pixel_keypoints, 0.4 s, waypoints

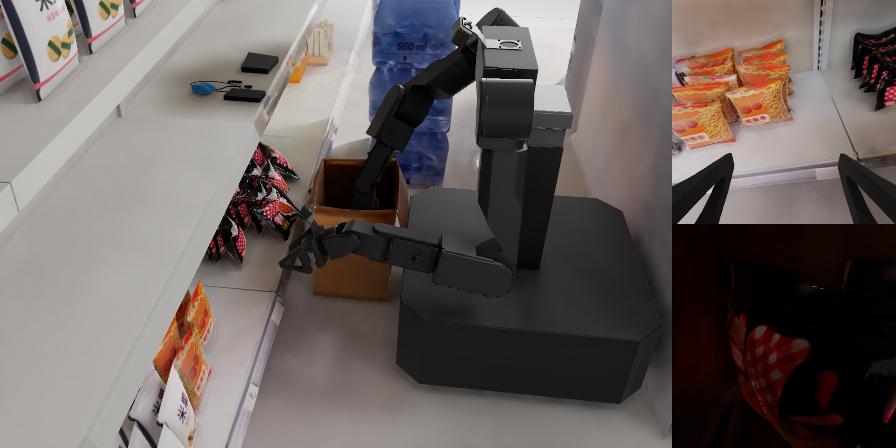R 106 86 2177, 12 83 55, -98 2 18, 63. L -110 74 1678, -89 28 36, 23 -43 88, 80. Camera 1371, 0 -83 -56

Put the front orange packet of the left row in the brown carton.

R530426460549479460518480461 L477547482444566489422580483
